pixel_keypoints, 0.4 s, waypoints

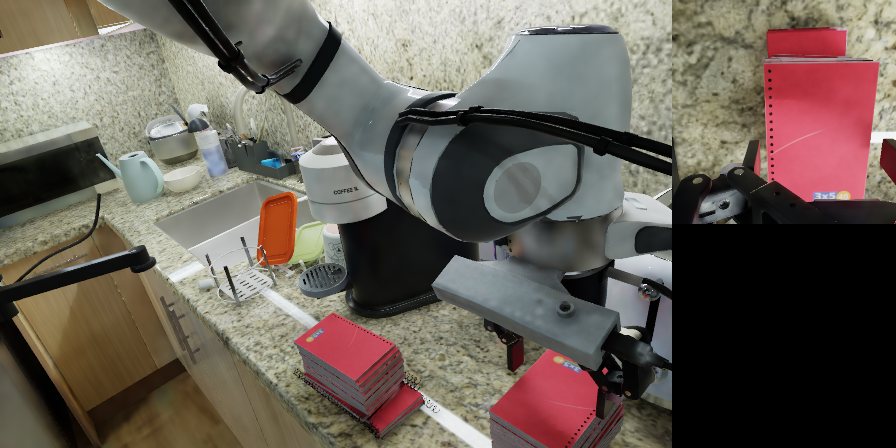R 225 168 456, 19 88 43, -61 -24 76, 87. Camera 498, -20 -88 -43

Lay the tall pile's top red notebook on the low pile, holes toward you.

R721612510777799507671713513
